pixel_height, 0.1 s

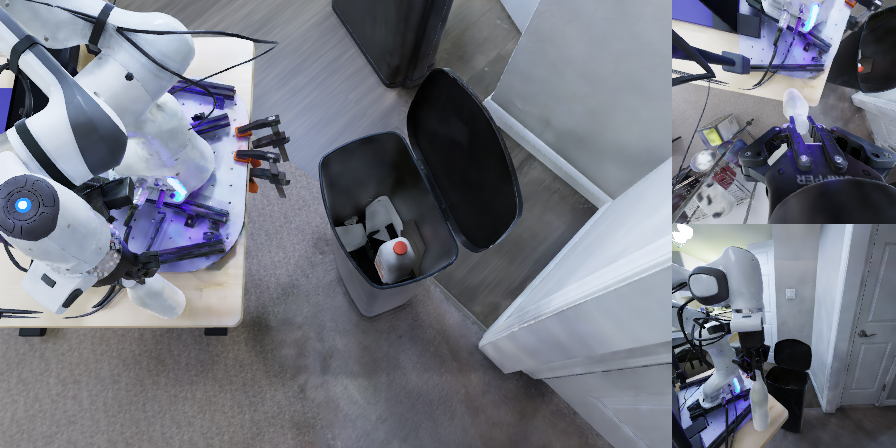R -333 913 191, -2 100 -1, 98 2 18, 26. Camera 1206, 0 96 30, 100 0 0

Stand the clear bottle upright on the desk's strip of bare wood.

R117278275500499498475
